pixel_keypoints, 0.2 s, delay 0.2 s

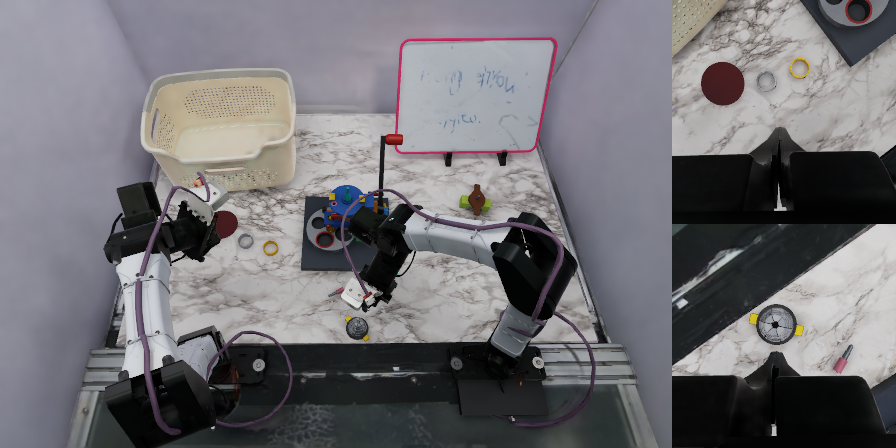R 65 184 894, -40 86 33, -84 -49 25, 0. L -252 29 859, 45 -18 88, 80 53 -30, 0. Camera 940, 1 -49 -87

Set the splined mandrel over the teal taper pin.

R554557499534629498526622498 L336540500
